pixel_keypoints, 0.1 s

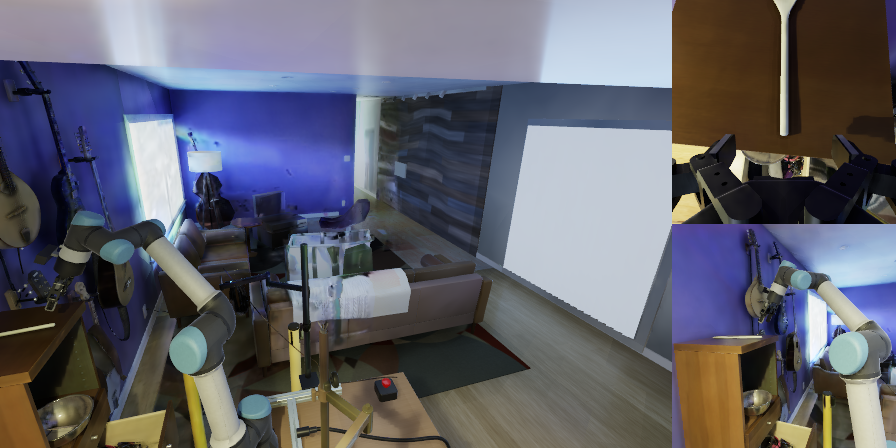R -878 240 1036, -45 89 11, -37 -30 88, 85. Camera 1245, 0 -95 -31

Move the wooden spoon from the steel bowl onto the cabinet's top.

done
